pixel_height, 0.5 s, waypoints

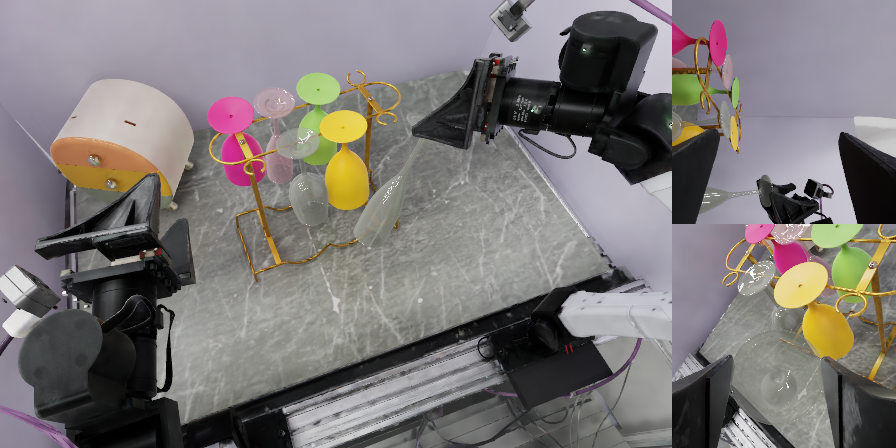R 129 412 413, -87 23 43, 49 47 74, 69. L -195 390 253, -21 -2 98, 0 -100 -2, 91. Camera 833, 0 86 51, 100 0 0

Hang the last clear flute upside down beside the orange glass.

R419115408538485465459 L147207444496491499501
